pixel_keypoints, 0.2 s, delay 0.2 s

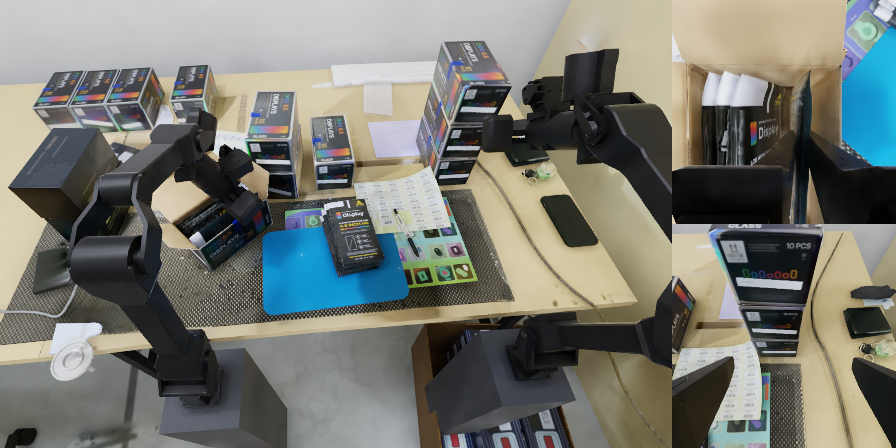R 341 -172 677, -7 -22 97, 100 -5 6, 86. L -215 -42 798, 24 37 90, 74 53 -42, 6. Camera 719, 0 -58 -81

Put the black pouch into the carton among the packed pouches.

R719363500650367500704364500 L377436507409478508404472504
